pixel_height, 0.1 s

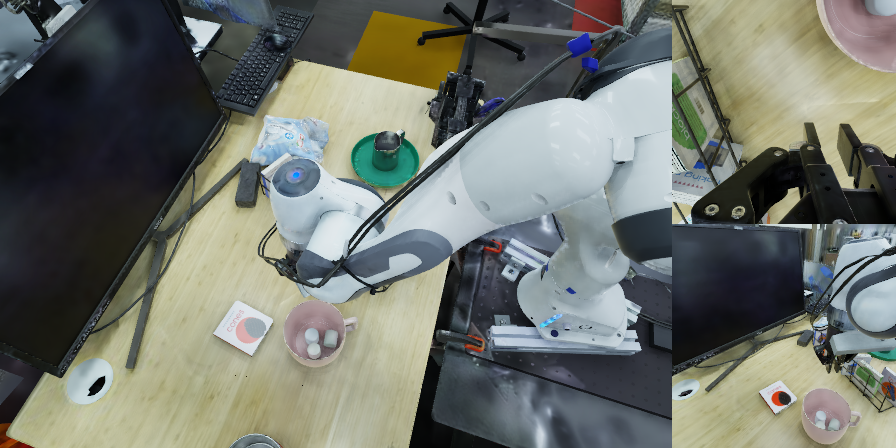R -55 849 408, 0 100 6, -86 3 -51, 22. Camera 972, 0 85 52, 100 0 0

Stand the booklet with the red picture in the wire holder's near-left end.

R296274113499528500501
